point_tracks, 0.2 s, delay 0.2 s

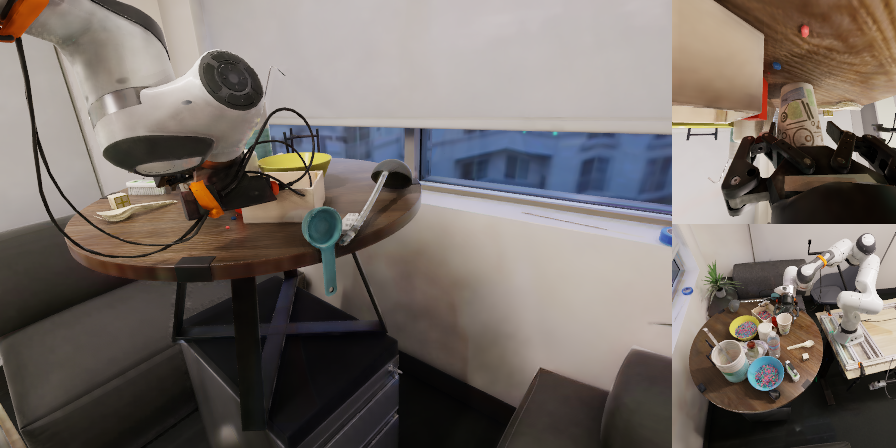R -262 -82 665, -45 19 87, -84 25 -48, 88. Camera 223, -6 -93 -37
0: (206.0, 158.5, 0.560)
1: (226.3, 175.7, 0.691)
2: (168.0, 186.7, 0.639)

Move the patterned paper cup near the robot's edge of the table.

0: (206.5, 161.1, 0.566)
1: (227.9, 177.2, 0.698)
2: (169.9, 187.3, 0.648)
